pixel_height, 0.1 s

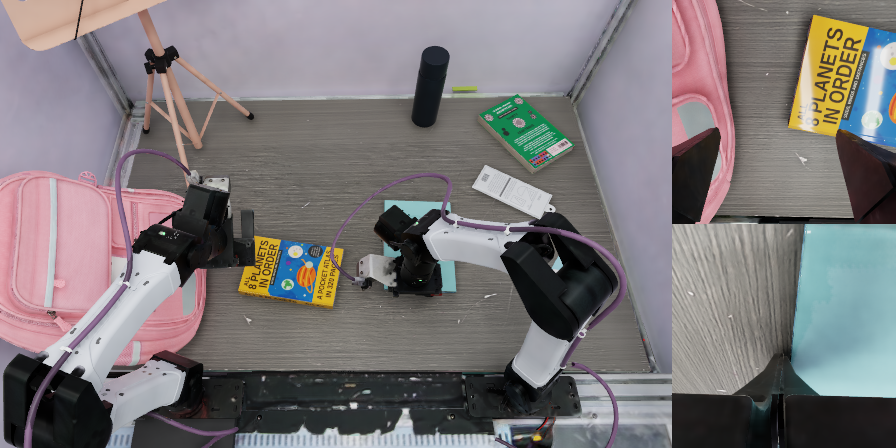R 163 954 377, -2 100 -1, 1 1 100, 0. L -233 839 414, -2 83 56, 100 0 3, 86. Camera 967, -2 87 49, 100 2 0

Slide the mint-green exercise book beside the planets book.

R426289022501498502500 L236273096482507500500
